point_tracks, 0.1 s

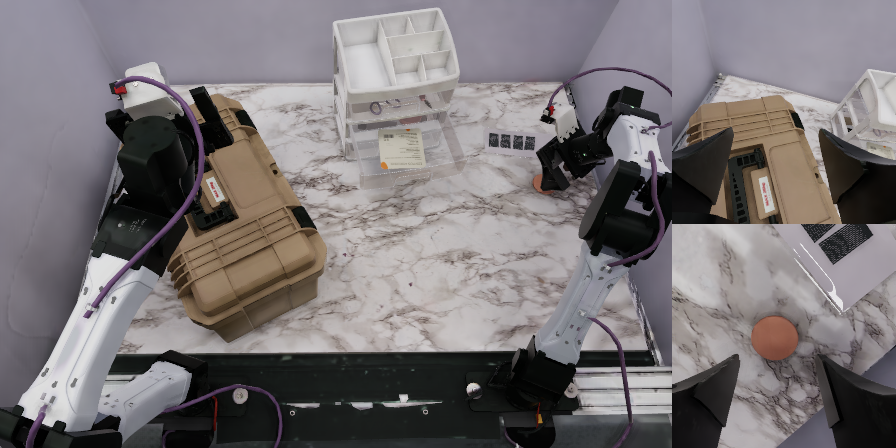R 493 -112 1096, -31 10 95, 76 -57 31, 76. L -231 -164 741, -17 -82 55, 96 -25 -7, 87. Camera 952, 0 -49 -87
0: (599.9, 162.5, 0.982)
1: (542.4, 185.8, 1.081)
2: (569.1, 162.6, 1.110)
10: (183.7, 176.0, 0.675)
11: (217.0, 106.1, 0.737)
12: (150.5, 125.1, 0.745)

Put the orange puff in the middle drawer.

0: (596.1, 165.8, 0.990)
1: (538.4, 188.5, 1.086)
2: (564.6, 165.9, 1.119)
10: (183.6, 176.0, 0.675)
11: (216.9, 106.1, 0.737)
12: (150.4, 125.0, 0.745)
